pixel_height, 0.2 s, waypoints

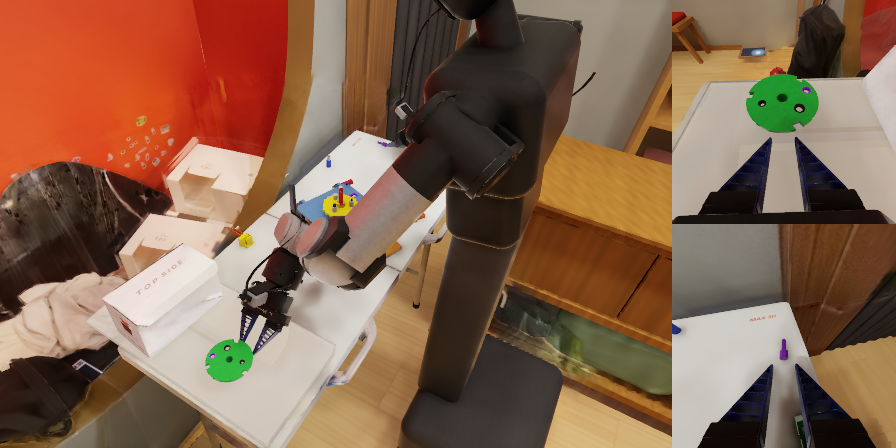R 193 912 1395, -59 59 55, 69 0 73, 33. L -197 922 584, -44 57 -69, -85 -1 53, 35. Camera 942, 0 68 73, 100 0 0

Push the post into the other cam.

R390143024500502500501 L240357017485500509501
